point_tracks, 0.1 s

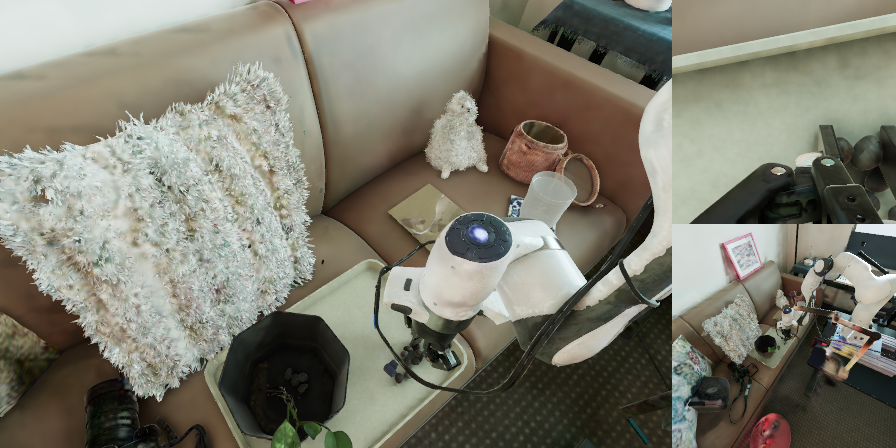R 155 229 693, -2 63 78, 44 70 -56, 26. Camera 697, 2 -62 -78
0: (435.4, 320.9, 0.599)
1: (413.9, 337.8, 0.706)
2: (428.2, 360.3, 0.680)

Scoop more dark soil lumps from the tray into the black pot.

0: (436.1, 319.6, 0.597)
1: (418.5, 343.0, 0.696)
2: (424.7, 352.6, 0.685)
